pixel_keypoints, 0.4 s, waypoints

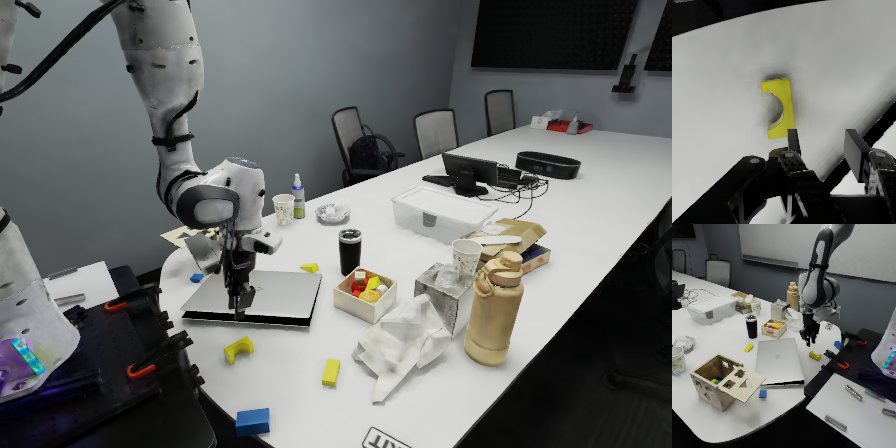R -231 197 807, -15 93 35, -56 -37 74, 38. Camera 639, -1 -90 -44

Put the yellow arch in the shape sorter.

R404581465407664462398639473
